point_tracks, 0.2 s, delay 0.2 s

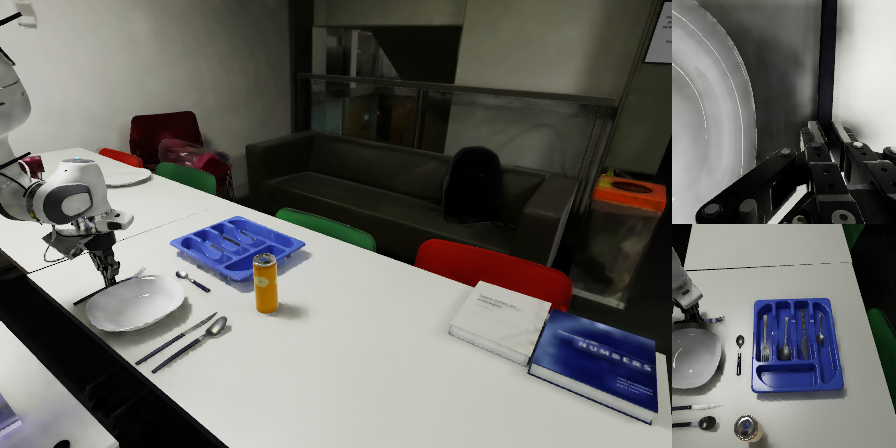R -614 161 1043, -2 91 41, -81 -26 53, 11. Camera 626, 3 -91 -42
0: (100.3, 243.8, 0.994)
1: (113.5, 284.9, 1.035)
2: (107.8, 281.1, 1.051)

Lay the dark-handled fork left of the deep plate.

0: (100.4, 244.5, 0.993)
1: (115.5, 286.8, 1.030)
2: (105.5, 280.2, 1.057)
